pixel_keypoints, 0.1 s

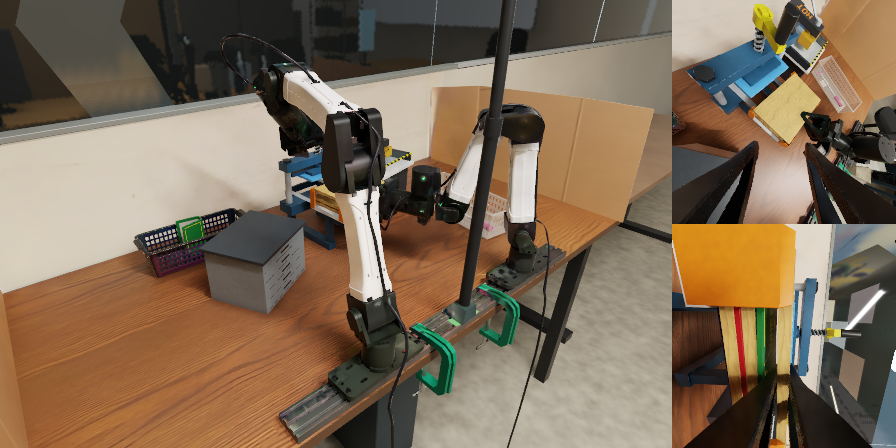R 76 -88 1149, -81 -25 53, -3 -89 -46, 9. L -48 -180 1027, 35 33 88, 92 -27 -26, 50. Camera 646, -1 -88 -47

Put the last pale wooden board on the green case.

R567464498528456498528447502 L459350500494382499467398501
